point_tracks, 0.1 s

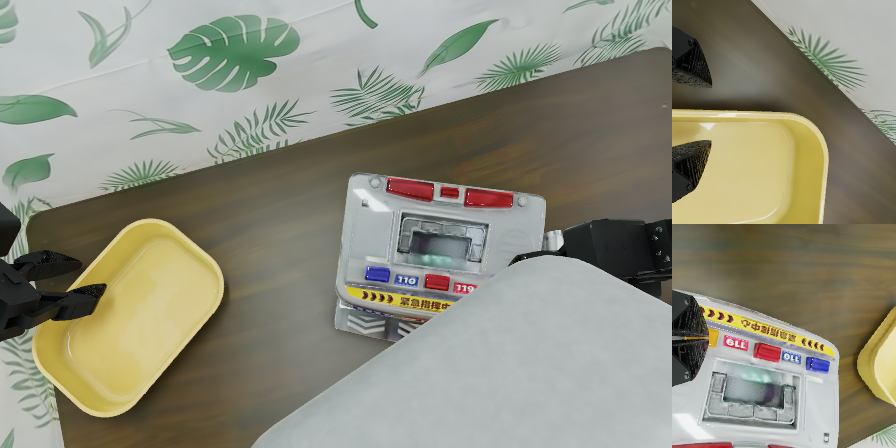R 195 70 720, -53 24 81, -13 -97 20, 0. L -330 71 844, 39 -10 92, 77 58 -26, 45. Camera 892, 0 -21 -98
0: (599.8, 266.2, 0.622)
1: (509.6, 294.6, 0.718)
2: (506.4, 277.2, 0.722)
10: (10.4, 295.7, 0.734)
11: (104.4, 292.0, 0.835)
12: (71.8, 262.7, 0.852)

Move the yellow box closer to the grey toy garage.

0: (594.2, 268.4, 0.633)
1: (506.2, 296.7, 0.728)
2: (503.0, 279.5, 0.733)
10: (16.6, 299.5, 0.745)
11: (97.4, 285.3, 0.852)
12: (87.4, 276.5, 0.858)
